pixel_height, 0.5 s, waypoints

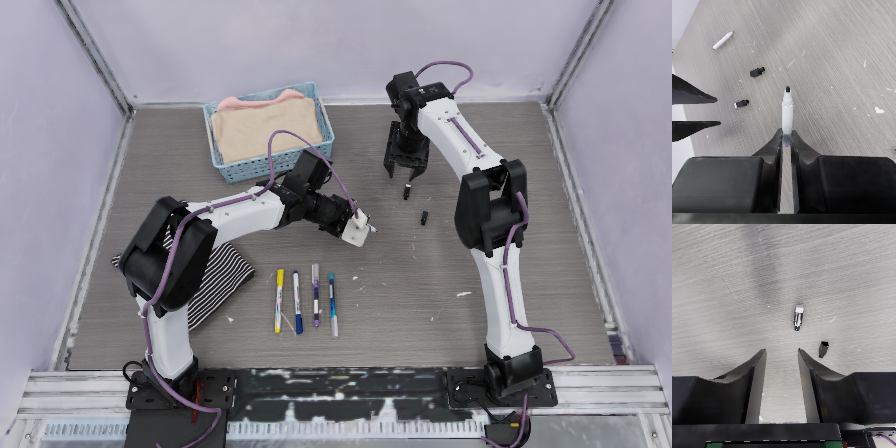R 133 864 618, -1 97 23, 98 5 -19, 39. L 37 860 486, 82 57 -3, -39 52 -76, 8. Camera 949, -2 87 49, 100 2 0

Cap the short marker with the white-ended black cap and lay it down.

R407177054503506494501 L359246069446487514492
